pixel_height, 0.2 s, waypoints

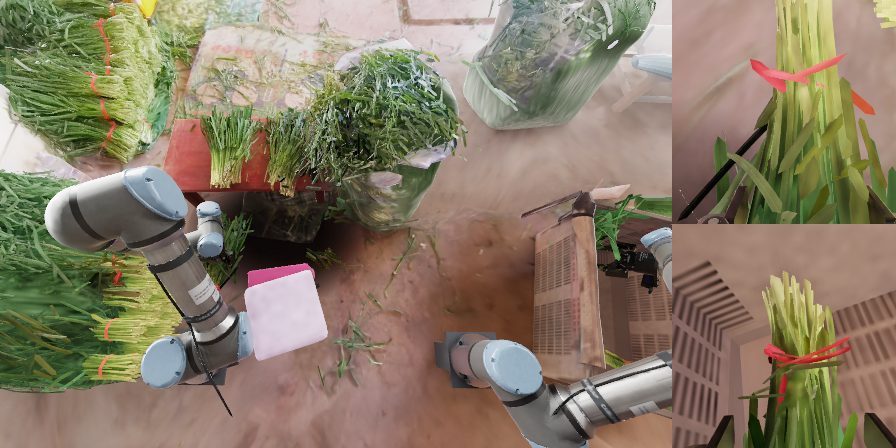R 991 1053 279, -59 71 38, -62 -10 -78, 88. L -487 1159 257, -16 88 -46, -99 -12 12, 75. Camera 1229, 0 93 36, 100 0 0

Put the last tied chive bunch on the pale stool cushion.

R593256177500498500499 L219264102500515500462
